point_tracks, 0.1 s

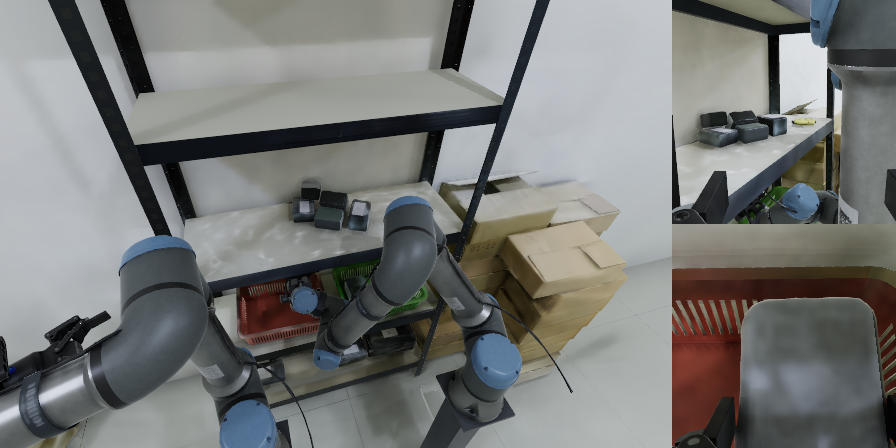R -137 268 1290, -15 14 98, 97 -15 17, 85. L -424 203 651, 77 -46 44, 64 50 -58, 88. Camera 729, 1 -76 -65
0: (301.6, 296.5, 1.172)
1: (286.3, 296.8, 1.281)
2: (313.7, 291.6, 1.299)
10: (43.9, 370.4, 0.598)
11: (123.2, 349.5, 0.620)
12: (108.7, 311.4, 0.683)

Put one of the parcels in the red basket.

0: (301.5, 297.7, 1.192)
1: (291.1, 297.7, 1.302)
2: (307.9, 294.5, 1.315)
10: (44.0, 370.6, 0.598)
11: (123.2, 349.6, 0.620)
12: (108.6, 311.5, 0.683)
